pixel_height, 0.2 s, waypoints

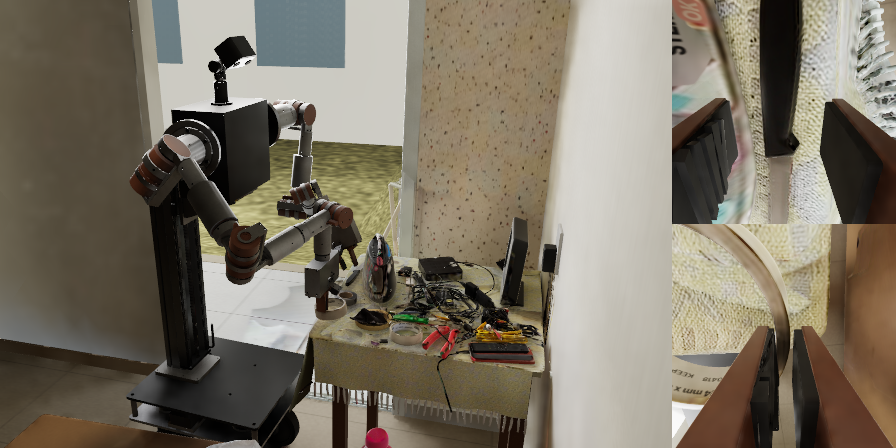R -38 795 1508, -1 100 -1, -36 -1 -93, 6. L 45 834 1886, 39 89 -22, -85 45 28, 36. Camera 876, 0 34 94, 100 0 0

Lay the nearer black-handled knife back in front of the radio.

R322306081500500500494 L347259060500501500499
